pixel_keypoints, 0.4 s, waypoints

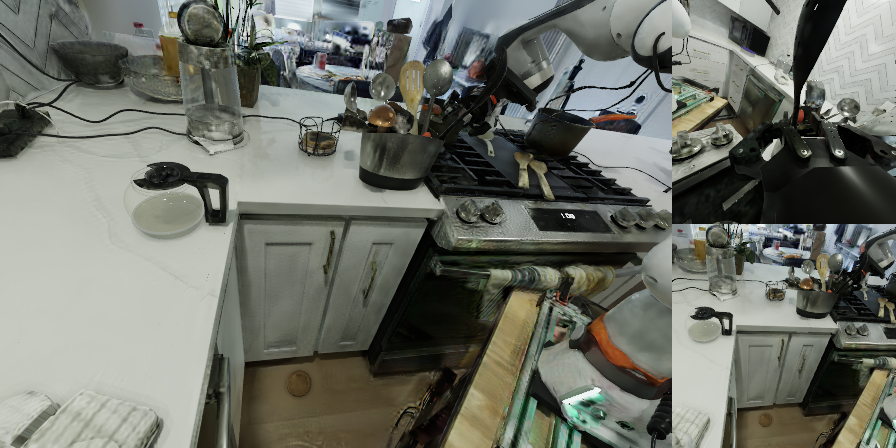R 289 -247 693, -69 52 -50, -65 -75 11, 43. Camera 379, 15 -76 -63

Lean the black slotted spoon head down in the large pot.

R640329480627368481607337484
